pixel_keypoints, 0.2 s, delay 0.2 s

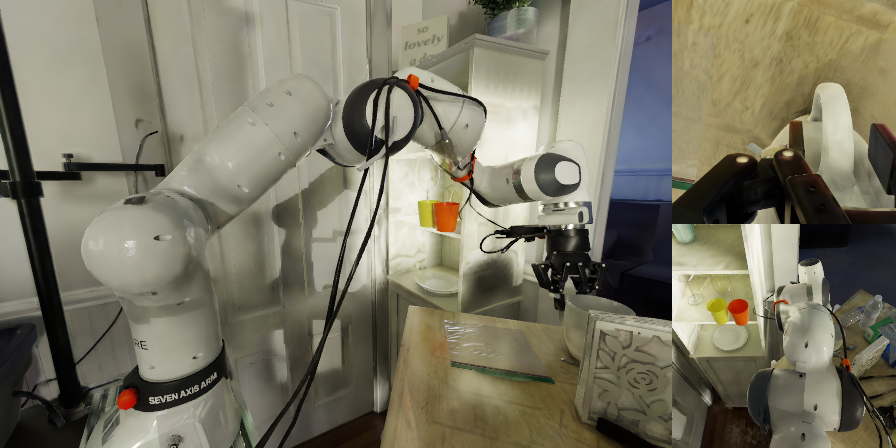R 499 173 577, 2 100 -4, 100 -2 -6, 42. Camera 452, -3 -98 -20

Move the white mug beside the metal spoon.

R729538499727622497737622501
